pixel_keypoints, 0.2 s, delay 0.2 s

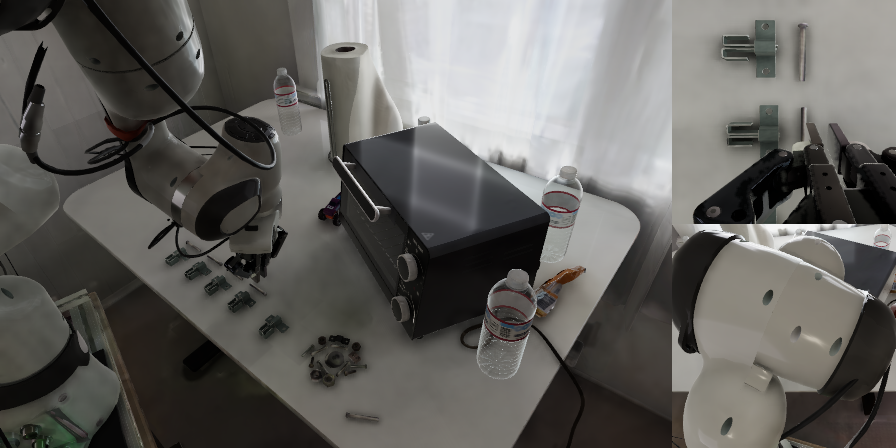R -149 94 881, -10 65 75, 66 -52 54, 13. Camera 647, -9 -78 -62

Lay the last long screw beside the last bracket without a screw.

R437530421433604424443589424
